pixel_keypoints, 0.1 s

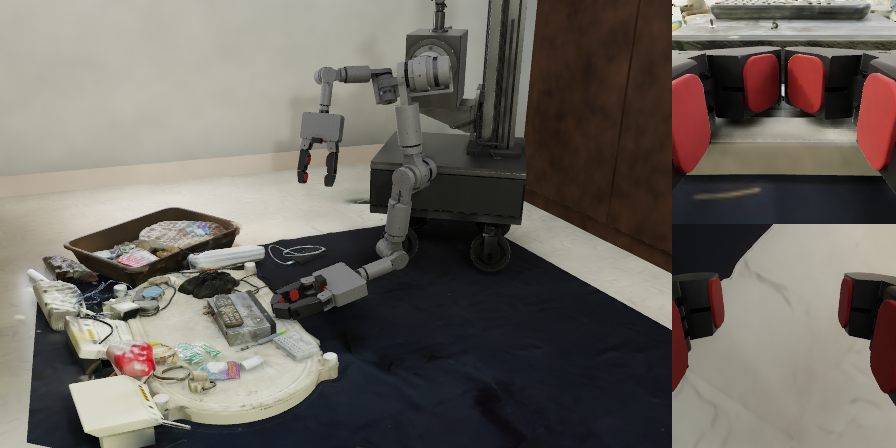R -85 -178 2786, -12 99 7, -91 -14 39, 106. L -191 260 1994, -89 32 -33, -42 -26 87, 2. Base. Camera 953, 0 -94 -34

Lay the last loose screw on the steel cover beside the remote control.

R483395500494441499466434501 L473609501437629499438631503 B500500500
